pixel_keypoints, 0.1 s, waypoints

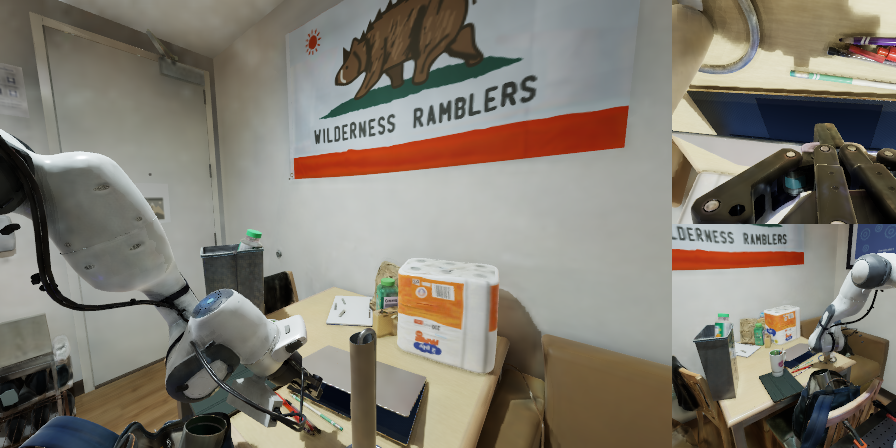R -45 390 589, 49 75 45, -76 12 63, 2. Camera 560, -2 -99 -11

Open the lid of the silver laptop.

R461734529491771532486768524
